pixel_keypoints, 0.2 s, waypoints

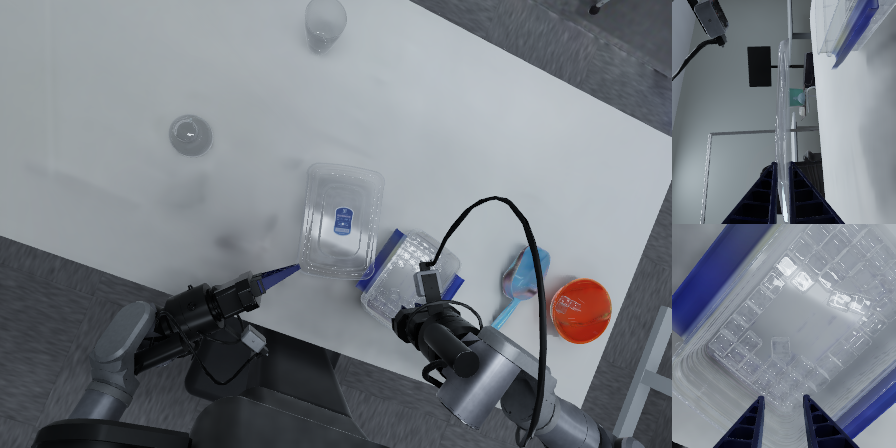R 152 169 790, -17 -17 97, 98 -13 15, 27. L -75 83 716, 93 -35 15, -17 -3 99, 10. Camera 852, 16 3 -99

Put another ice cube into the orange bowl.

R595657515562623513581618512 L398603499459565493460568506
